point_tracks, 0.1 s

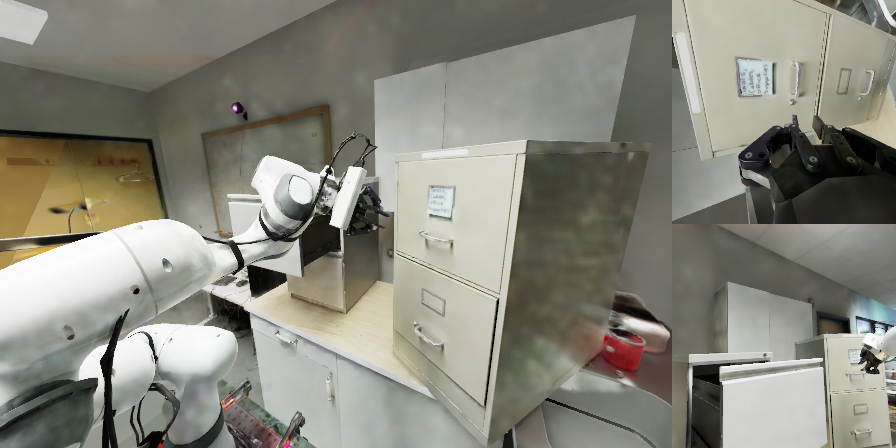R 127 -10 646, 85 30 43, -34 94 2, 31. Camera 734, -5 -97 -23
0: (346.0, 205.4, 0.594)
1: (385.7, 211.5, 0.645)
2: (379.2, 229.0, 0.646)

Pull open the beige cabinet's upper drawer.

0: (359.3, 207.5, 0.597)
1: (397.8, 215.9, 0.646)
2: (390.7, 233.0, 0.646)
